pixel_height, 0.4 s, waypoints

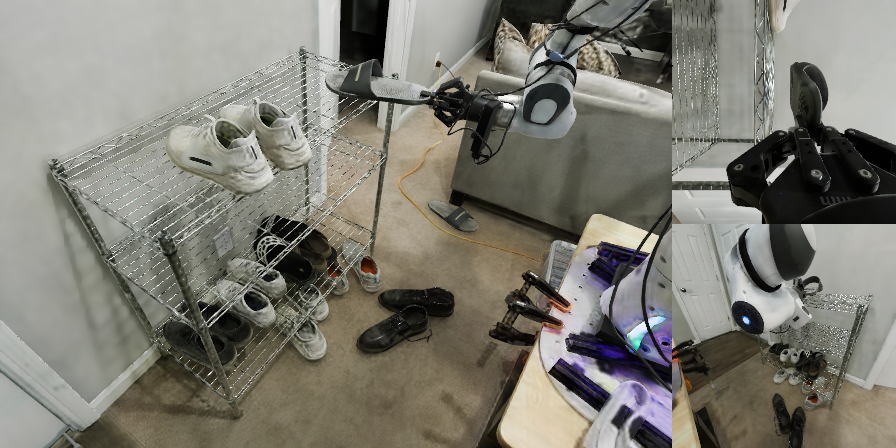R 238 451 956, -94 -1 35, 0 -100 -4, 13. Camera 658, 1 69 73, 100 -2 0

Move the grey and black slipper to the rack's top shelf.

R386092188496502500487
